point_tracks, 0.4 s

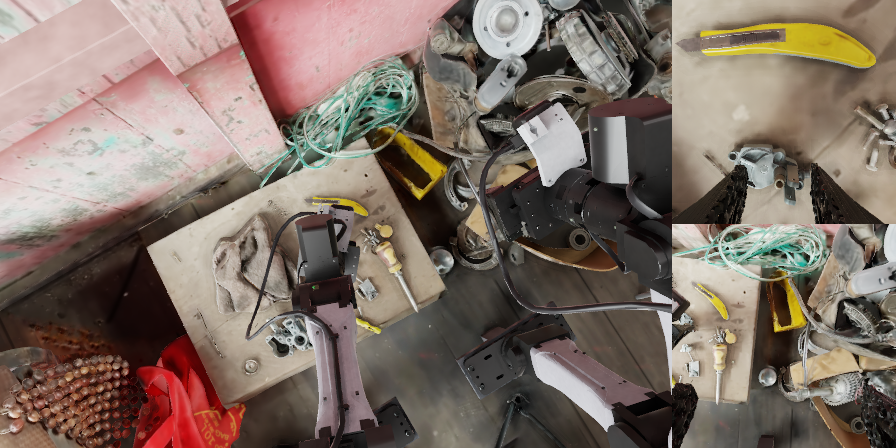R 226 -58 586, -26 -28 93, 85 -53 7, 94. L -9 41 878, 5 -27 96, 99 14 -1, 39. Camera 911, 0 -10 -99
0: (588.8, 200.2, 0.475)
1: (478.9, 201.8, 0.582)
2: (553.4, 154.2, 0.590)
10: (327.1, 269.0, 0.762)
11: (347.0, 247.9, 0.877)
12: (315.6, 243.4, 0.878)

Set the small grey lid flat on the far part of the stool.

10: (327.1, 268.3, 0.751)
11: (336.8, 246.3, 0.866)
12: (326.1, 244.9, 0.867)
